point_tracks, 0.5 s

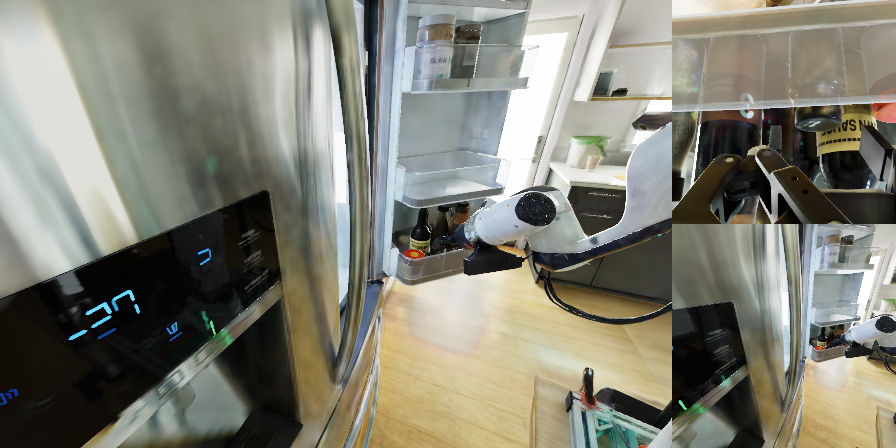R 342 67 836, -11 27 96, -98 10 -15, 60. Camera 607, -3 -90 -43
0: (468.7, 236.9, 0.722)
1: (458.0, 244.3, 0.842)
2: (434.2, 247.2, 0.830)

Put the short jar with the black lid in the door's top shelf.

0: (459.5, 238.8, 0.759)
1: (450.3, 245.8, 0.879)
2: (427.8, 248.6, 0.868)
